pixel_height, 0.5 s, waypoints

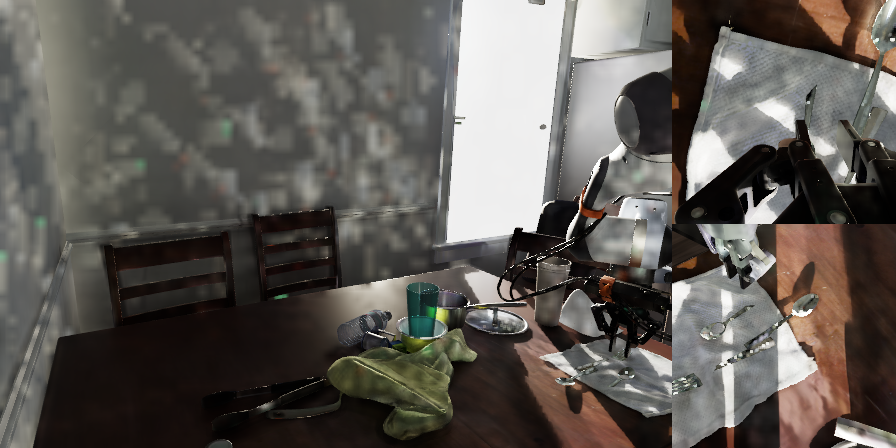R 650 485 910, 1 100 1, -65 0 76, 28. Camera 586, 0 22 98, 100 -2 0

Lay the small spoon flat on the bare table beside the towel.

R622348092499512501501
